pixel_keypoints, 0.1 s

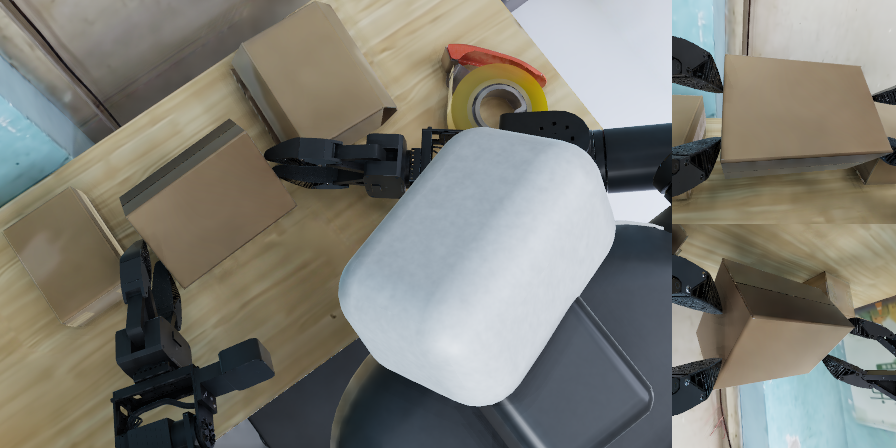R -75 -76 1045, -99 -4 15, -13 -32 -94, 45. L -227 40 1021, -18 -76 62, 31 56 77, 45. Camera 1159, 0 -17 -99

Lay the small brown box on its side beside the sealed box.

R506407470421410484407371492 L302606475319522485291474495
